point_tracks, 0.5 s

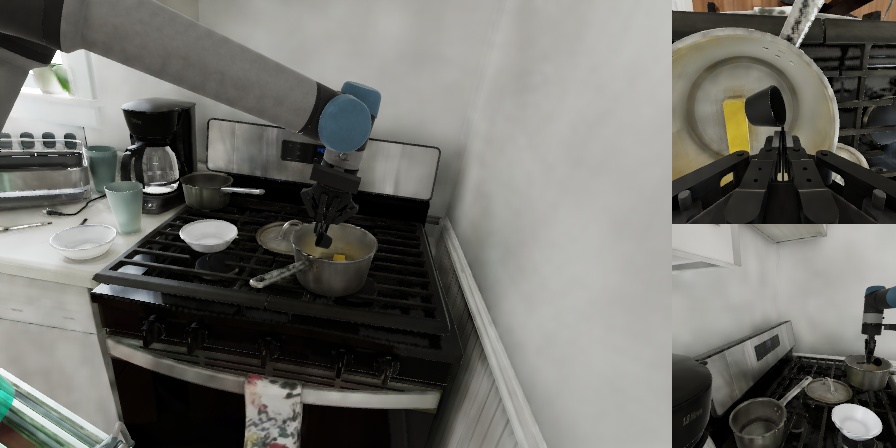R -32 9 786, -28 85 45, -95 -30 -2, 3. Camera 498, 11 -90 -42
0: (336.5, 178.6, 0.732)
1: (326.3, 229.9, 0.786)
2: (316.3, 226.7, 0.786)

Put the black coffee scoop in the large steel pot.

0: (334.5, 193.6, 0.745)
1: (323.9, 242.9, 0.799)
2: (315.3, 240.2, 0.799)
